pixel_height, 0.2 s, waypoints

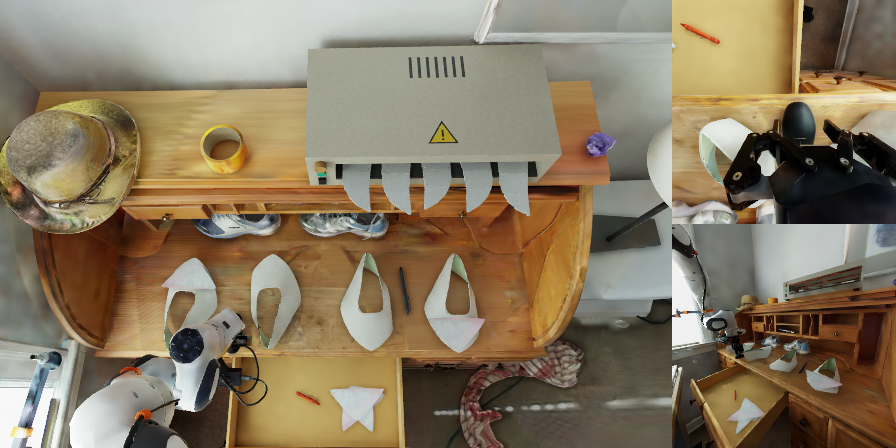R -323 1281 134, 0 99 14, -100 0 3, 80. Camera 1435, -2 94 34, 100 2 0

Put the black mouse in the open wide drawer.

R230339149500500500496
